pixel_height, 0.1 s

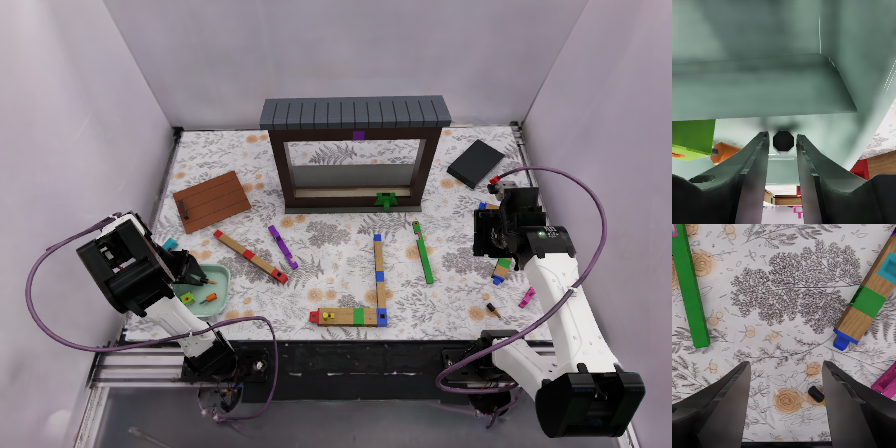R 326 790 412, 1 82 57, 100 0 -2, 47. L -383 931 395, 26 97 -4, 13 0 99, 20. Camera 949, -2 86 51, 100 2 0

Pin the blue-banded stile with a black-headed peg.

R486245159500500500501 L198279021501500500480
